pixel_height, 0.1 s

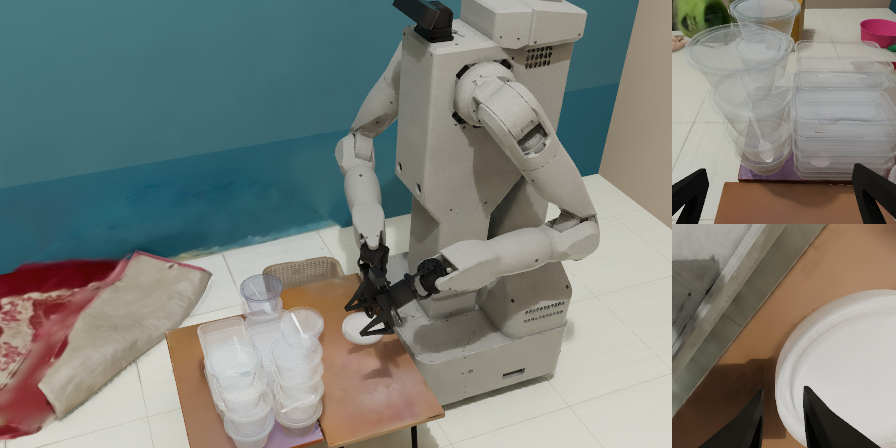R 103 1383 1570, 0 100 0, -50 0 -87, 24. L 49 1145 1275, -87 37 -34, -36 1 93, 89. Camera 1408, 0 56 83, 100 0 0

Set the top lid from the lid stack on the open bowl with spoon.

R372312025500500499494 L357319263500500500500
